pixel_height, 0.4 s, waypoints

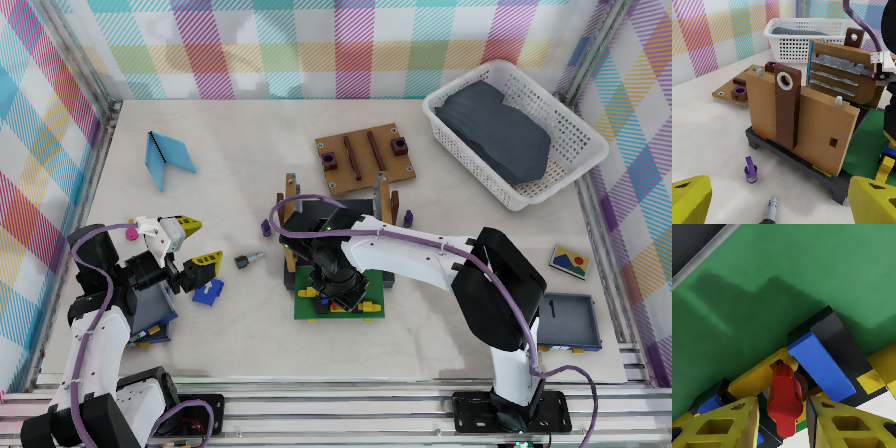R -5 894 361, 0 100 3, 81 2 -58, 23. L -235 778 417, 78 21 59, 61 -1 -80, 69. Camera 967, -1 87 50, 100 1 0

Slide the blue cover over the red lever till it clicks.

R339291098499500500501 L206241189500500500501
